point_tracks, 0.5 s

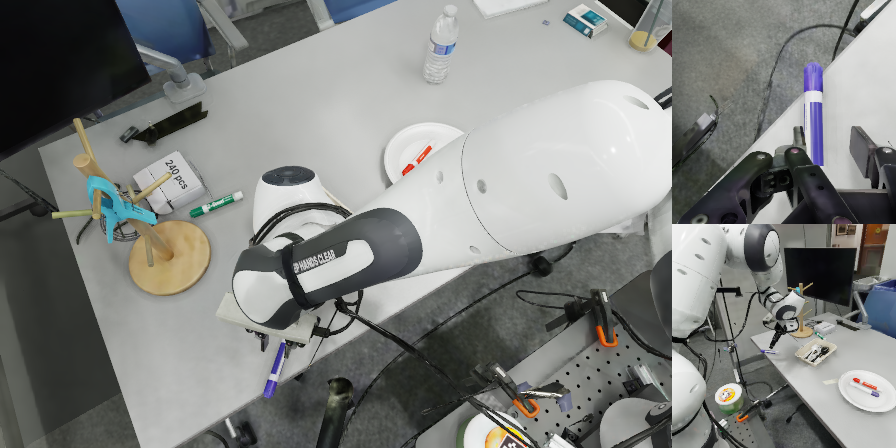R -104 215 752, -13 81 57, -96 -24 12, 39. Camera 827, 0 -45 -89
0: (279.9, 298.3, 0.683)
1: (292.5, 351.8, 0.748)
2: (260.5, 342.6, 0.755)

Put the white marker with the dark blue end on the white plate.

0: (282.2, 310.2, 0.688)
1: (293.3, 363.9, 0.751)
2: (261.1, 353.8, 0.759)
